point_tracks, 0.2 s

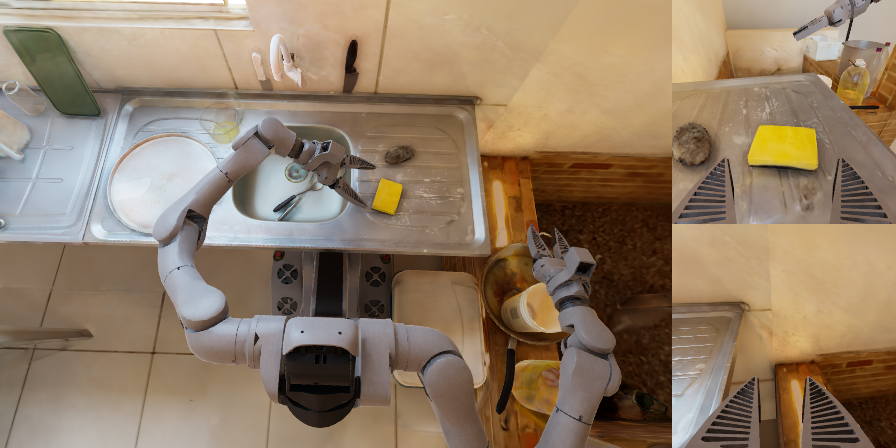R 563 22 993, 14 -66 74, 99 16 -5, 53. L 96 -114 1098, 82 36 44, -23 92 -33, 119. Camera 1402, 0 -34 -94
0: (556.4, 265.0, 0.904)
1: (529.5, 230.0, 0.994)
2: (556.7, 234.3, 0.991)
10: (335.1, 169.0, 1.046)
11: (363.2, 207.0, 1.075)
12: (372.5, 166.2, 1.121)

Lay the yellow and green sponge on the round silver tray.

0: (556.3, 265.0, 0.904)
1: (529.1, 229.9, 0.994)
2: (557.0, 234.4, 0.991)
10: (343.8, 174.3, 1.067)
11: (370.8, 211.7, 1.096)
12: (380.0, 171.3, 1.143)
